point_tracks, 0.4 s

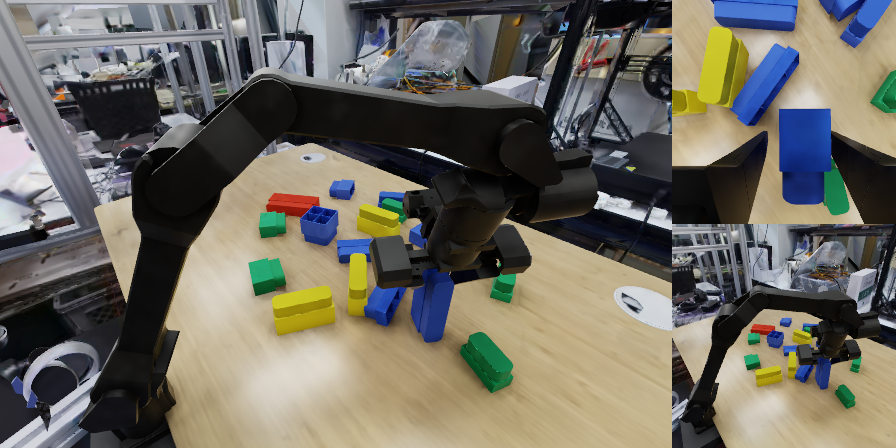R 138 81 440, 0 59 80, 99 -10 7, 54. Camera 414, -4 -83 -55
0: (460.6, 233.0, 0.344)
1: (408.0, 284.2, 0.438)
2: (458.6, 278.4, 0.443)

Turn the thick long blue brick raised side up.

0: (457.3, 242.8, 0.355)
1: (417.4, 289.4, 0.450)
2: (445.5, 286.2, 0.453)
